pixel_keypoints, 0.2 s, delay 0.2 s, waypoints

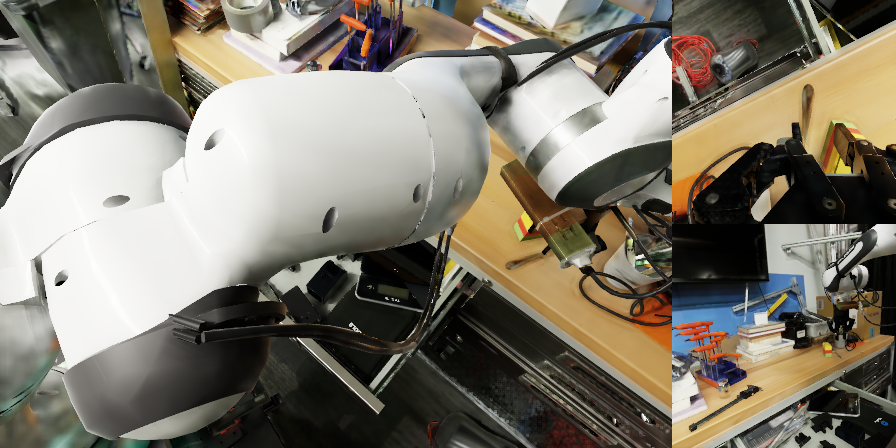R 322 22 666, 2 48 88, -35 -82 45, 35. Camera 1052, -2 -47 -88

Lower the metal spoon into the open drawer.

R746459505719543504697496506
